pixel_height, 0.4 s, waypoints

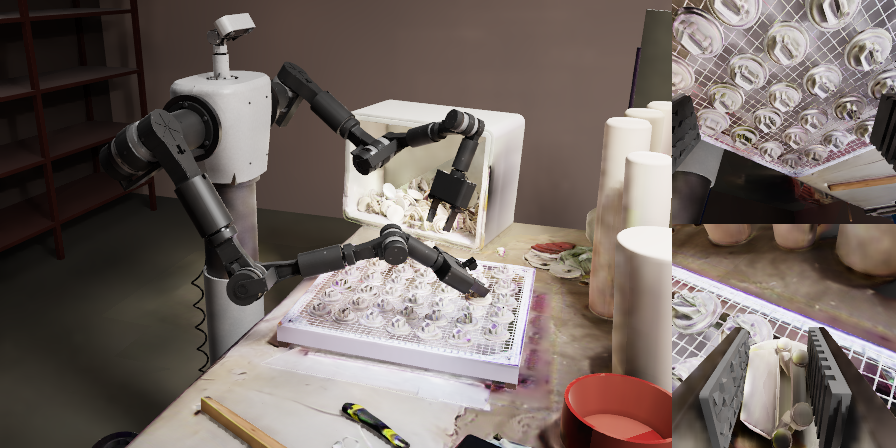R 364 738 1547, 82 56 12, 15 0 -99, 26. L 293 660 1819, -33 93 -16, 43 0 -90, 80. Camera 911, 0 34 94, 100 0 0

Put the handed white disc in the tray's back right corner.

R495321143500517500474 L439222251500501501500
